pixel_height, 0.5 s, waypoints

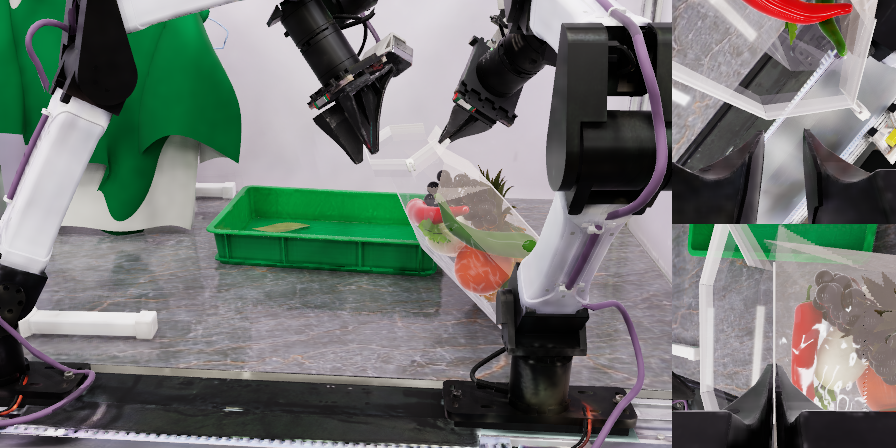R 144 228 957, -38 61 69, 85 53 0, 1. L 36 237 916, 55 81 -21, 59 -55 -59, 24. Camera 489, 0 35 94, 100 0 0

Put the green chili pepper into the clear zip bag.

R503100299499506459499 L373146251511490492499
